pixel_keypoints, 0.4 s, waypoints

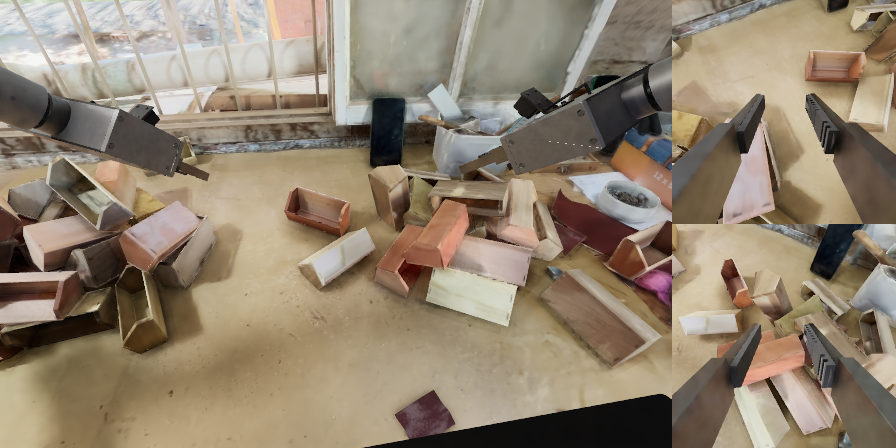R 199 -87 448, -41 15 90, 80 -42 44, 36. L -216 -77 473, 32 15 93, 90 26 -35, 34. Base. Head -9 43. Camera 446, -1 -73 -68

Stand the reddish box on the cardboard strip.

R732353500630416502652399498 L396414762448454710422442704 B500500499
